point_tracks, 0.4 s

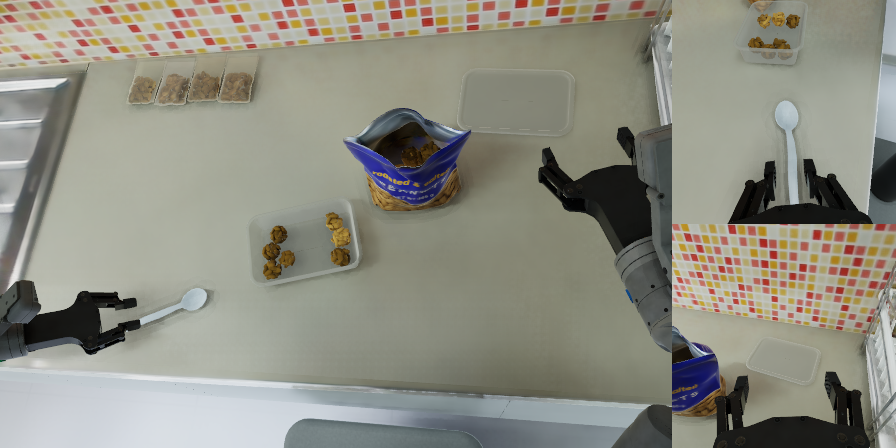R 267 -80 599, -11 -76 65, 96 -26 -14, 72. L -303 133 831, 91 -14 40, 32 84 -44, 28. Camera 778, -21 -39 -90
0: (637.4, 235.6, 0.522)
1: (542.8, 160.6, 0.606)
2: (631.3, 136.7, 0.593)
10: (40.0, 331.6, 0.783)
11: (133.4, 329.0, 0.821)
12: (128.2, 299.8, 0.842)

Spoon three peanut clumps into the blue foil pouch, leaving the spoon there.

10: (45.0, 335.8, 0.795)
11: (136.7, 332.8, 0.833)
12: (131.7, 304.6, 0.854)
